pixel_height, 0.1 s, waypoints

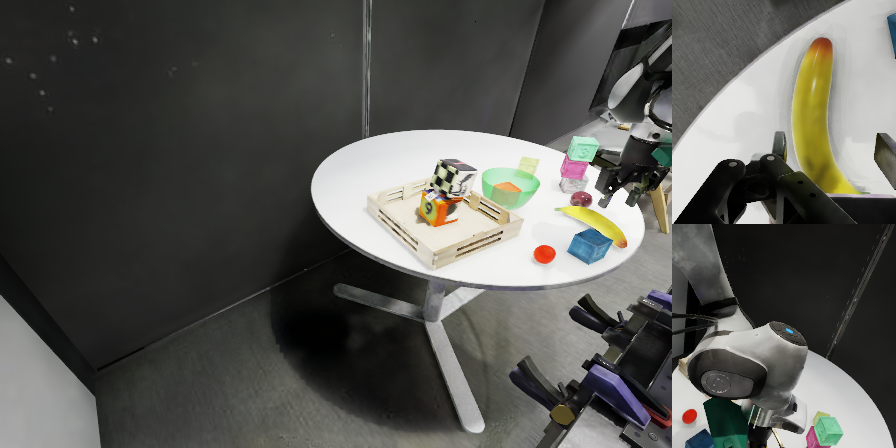R 666 436 671, 0 100 0, -100 0 -6, 67. Camera 525, -2 57 82, 100 4 0

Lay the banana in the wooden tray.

R621205088501500499503
